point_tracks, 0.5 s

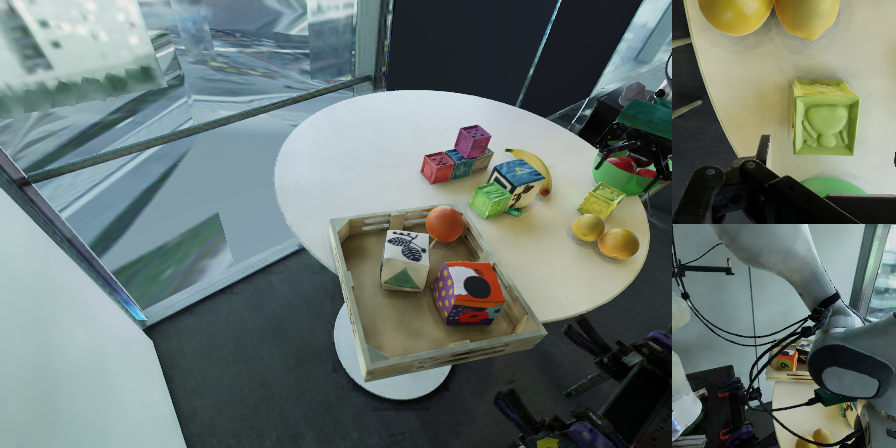R 596 -93 681, -1 69 73, -62 -57 54, 87. Camera 518, 0 -69 -72
0: (661.8, 128.0, 0.594)
1: (648.7, 192.9, 0.652)
2: (593.1, 167.3, 0.710)

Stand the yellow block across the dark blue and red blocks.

0: (645.4, 146.4, 0.623)
1: (634.2, 206.9, 0.681)
2: (582.0, 181.2, 0.739)
